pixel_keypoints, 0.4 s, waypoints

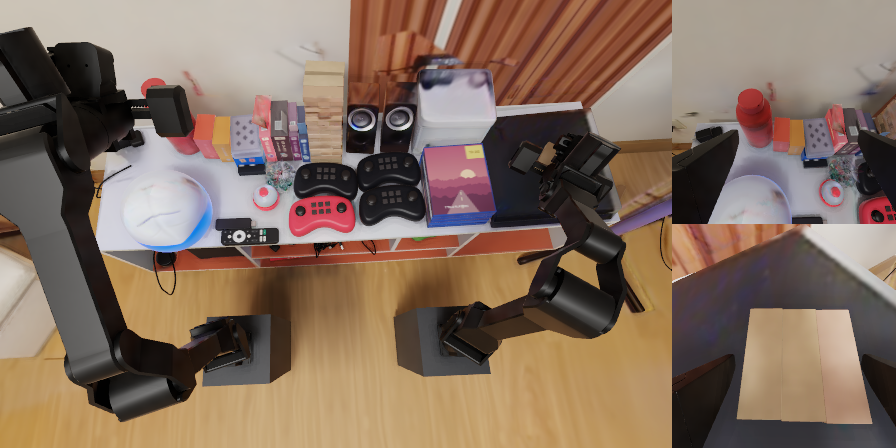R 490 -131 799, 43 -39 81, 85 49 -21, 86. L -286 -181 522, -1 -55 84, 100 -2 0, 85. Camera 810, -1 -31 -95

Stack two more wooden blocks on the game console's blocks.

R698387341667358370717386370 L260354500
